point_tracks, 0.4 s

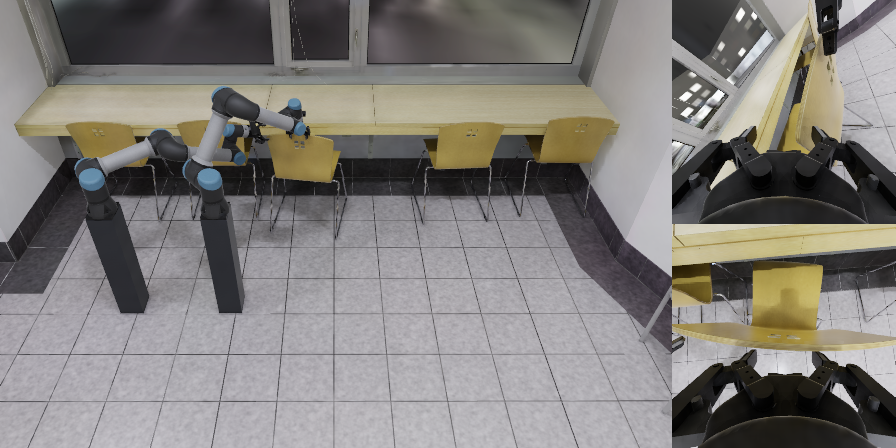R -227 -525 3327, 3 54 84, 100 6 -7, 85. L -431 -569 3388, 72 -8 69, 24 96 -14, 85. Camera 1819, 0 -77 -64
0: (297.1, 124.3, 3.226)
1: (290.2, 137.5, 3.331)
2: (307.3, 138.3, 3.324)
10: (250.6, 131.5, 3.305)
11: (268.5, 140.2, 3.381)
12: (264.7, 124.3, 3.396)

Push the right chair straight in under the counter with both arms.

0: (299.0, 121.8, 3.251)
1: (292.0, 135.0, 3.355)
2: (309.0, 135.7, 3.349)
10: (247.4, 130.0, 3.297)
11: (265.4, 138.8, 3.373)
12: (261.6, 122.9, 3.388)
